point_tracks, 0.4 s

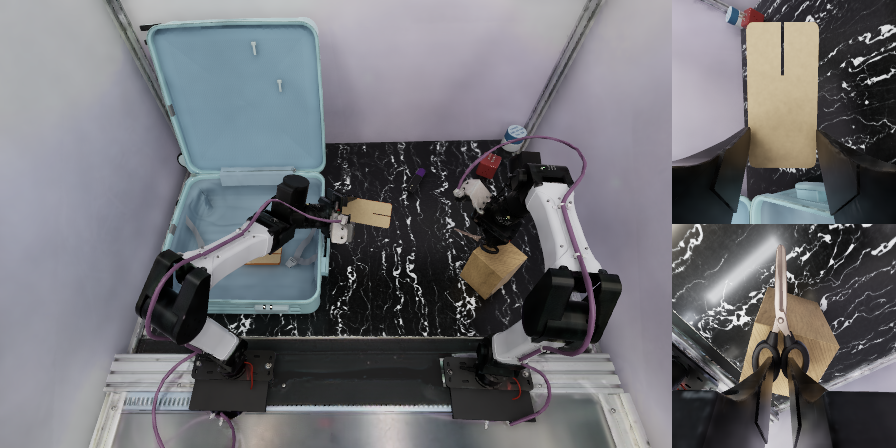R 373 38 890, -21 39 90, 58 -69 44, 13. L 38 -33 928, 91 -4 41, -8 96 27, 62. Camera 958, -4 -55 -83
0: (523.8, 220.2, 0.782)
1: (487.7, 244.8, 0.883)
2: (493.1, 235.0, 0.897)
10: (306.2, 212.2, 0.880)
11: (349.7, 226.5, 0.939)
12: (352.8, 195.1, 0.917)

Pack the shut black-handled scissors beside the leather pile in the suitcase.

0: (508.1, 218.5, 0.774)
1: (472.0, 241.1, 0.875)
2: (474.8, 235.0, 0.885)
10: (279.4, 212.9, 0.859)
11: (324.8, 222.1, 0.918)
12: (325.9, 205.9, 0.914)
